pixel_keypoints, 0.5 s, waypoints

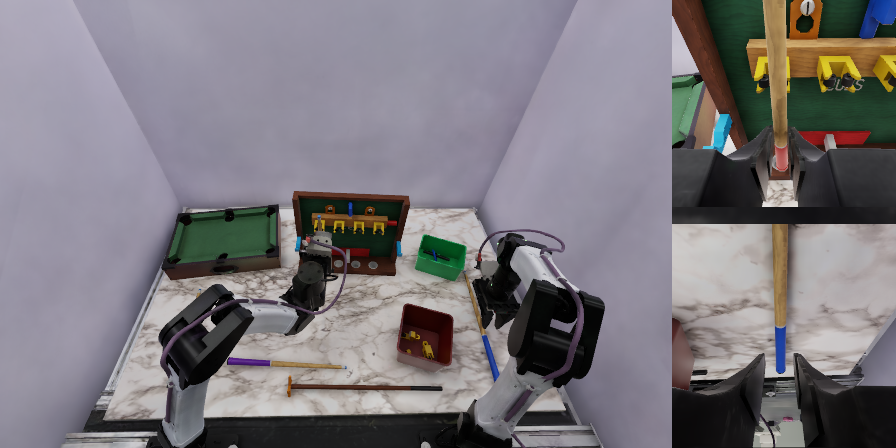R 413 262 818, 1 71 70, 100 0 -1, 32. L -44 61 875, 6 -76 65, 100 5 -3, 13. Camera 840, 1 -68 -73

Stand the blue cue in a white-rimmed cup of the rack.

R669616511641655503663656503 L480584515487529511480529511
